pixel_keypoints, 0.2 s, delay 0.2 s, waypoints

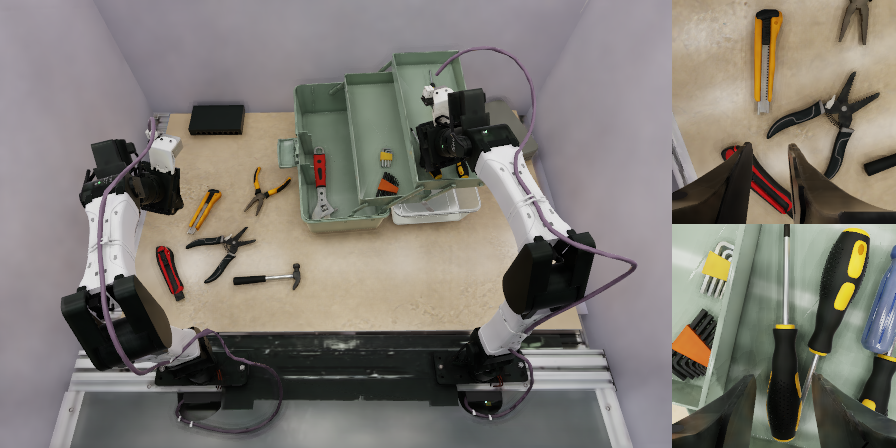R 220 -152 937, -22 -19 96, 94 -30 16, 40. L -368 -53 928, 16 -16 97, 97 23 -12, 28. Camera 972, 0 -48 -88

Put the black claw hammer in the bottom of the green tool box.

R627398463585402467612390468 L306474500350469499328461500
